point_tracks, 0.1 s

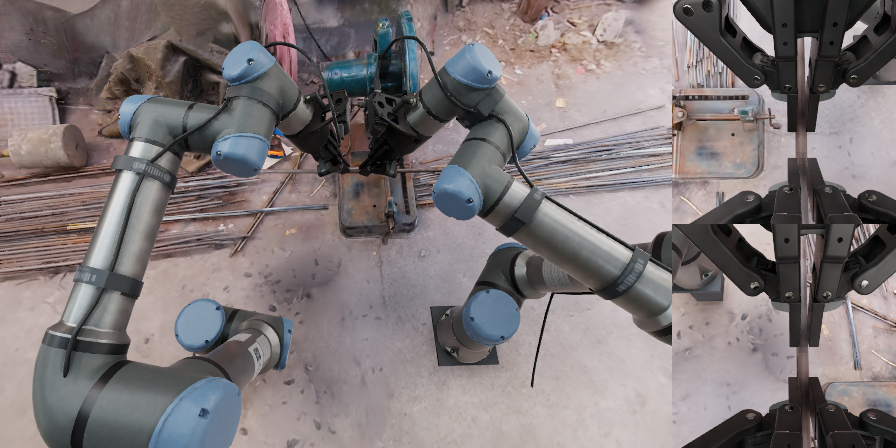R 64 -118 813, -50 40 76, -2 -89 45, 8. L 15 -121 806, 50 38 78, 2 89 -45, 7. Camera 1200, 1 -46 -89
0: (401.5, 136.5, 0.721)
1: (366.4, 174.4, 0.806)
2: (365.6, 163.6, 0.819)
10: (312.5, 135.0, 0.712)
11: (343.5, 172.3, 0.799)
12: (343.1, 161.7, 0.812)

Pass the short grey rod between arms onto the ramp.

0: (401.5, 136.5, 0.721)
1: (366.2, 172.9, 0.808)
2: (365.7, 165.1, 0.817)
10: (312.5, 135.0, 0.712)
11: (343.5, 174.9, 0.797)
12: (343.0, 159.3, 0.815)
